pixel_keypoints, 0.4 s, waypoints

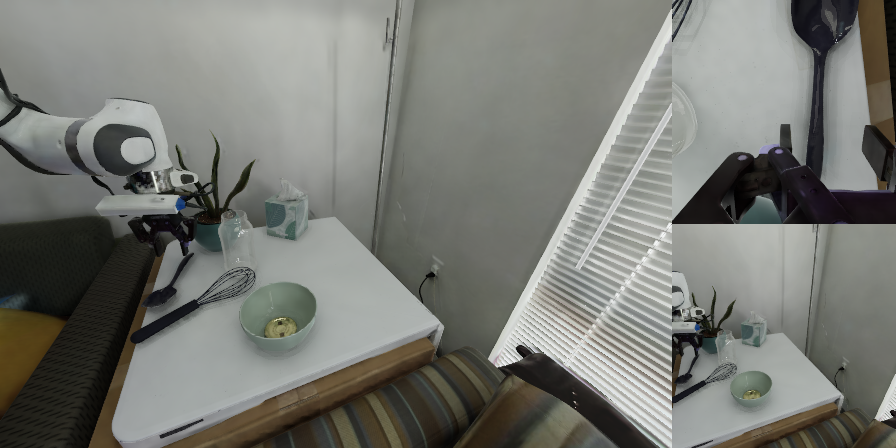R -417 71 623, -6 90 43, -98 3 -18, 55. Camera 439, 5 -89 -45

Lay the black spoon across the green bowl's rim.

R332497546355556541331558546
